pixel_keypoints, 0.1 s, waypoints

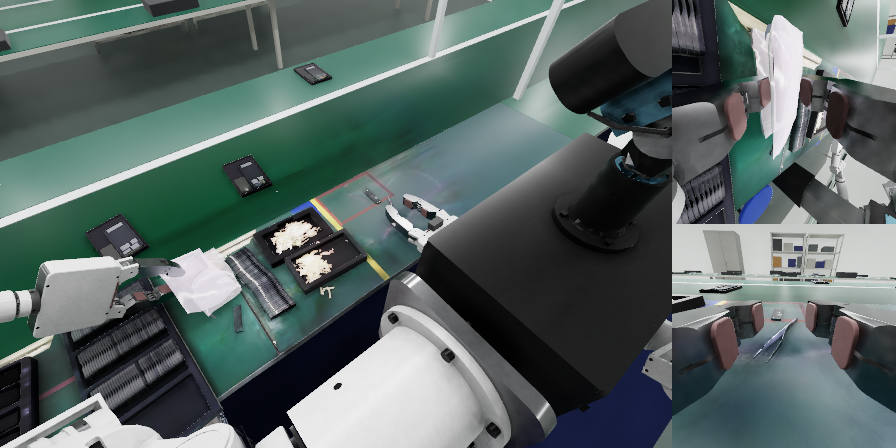R 199 -61 1087, -58 -53 61, 81 -45 38, 65. L -416 145 872, 52 0 86, 44 -86 -26, 50. Camera 832, -1 -64 -76

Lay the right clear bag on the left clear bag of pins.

R589502501550482499572463502 L279577441338533434326593458
